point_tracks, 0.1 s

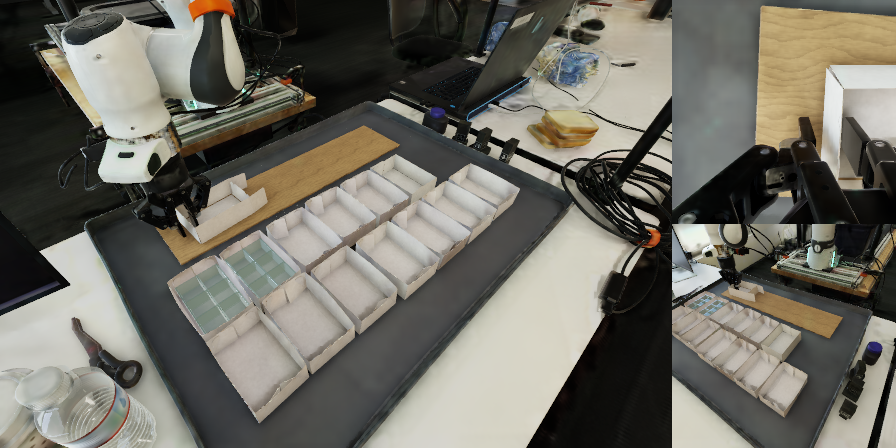R -286 5 628, -1 70 72, 70 -50 50, 26. Camera 469, 1 -70 -72
0: (164.9, 176.9, 0.542)
1: (176.5, 233.0, 0.616)
2: (198.6, 220.9, 0.639)

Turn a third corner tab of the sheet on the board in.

0: (161.2, 170.3, 0.531)
1: (173.4, 228.0, 0.606)
2: (196.1, 215.9, 0.629)
